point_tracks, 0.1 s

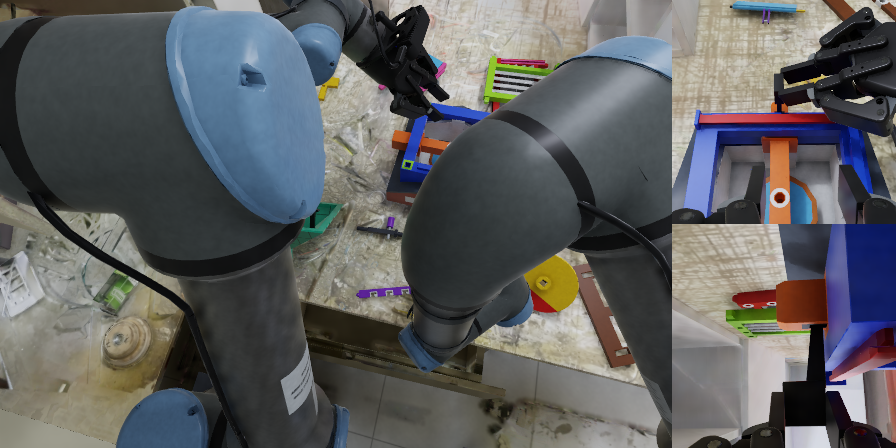R 321 -142 834, 39 -62 68, -92 -30 25, 23. L 184 -211 786, 76 45 47, -31 89 -34, 40. Camera 885, -13 -40 -91
0: (496.6, 184.1, 0.752)
1: (517.0, 151.9, 0.828)
2: (494.1, 146.1, 0.839)
10: (391.9, 64.5, 0.729)
11: (435.0, 119.4, 0.775)
12: (442.6, 92.9, 0.796)

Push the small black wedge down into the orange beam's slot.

0: (495.4, 185.0, 0.756)
1: (509.8, 151.2, 0.835)
2: (499.1, 148.5, 0.840)
10: (391.9, 64.5, 0.728)
11: (435.0, 119.5, 0.775)
12: (442.6, 92.9, 0.796)
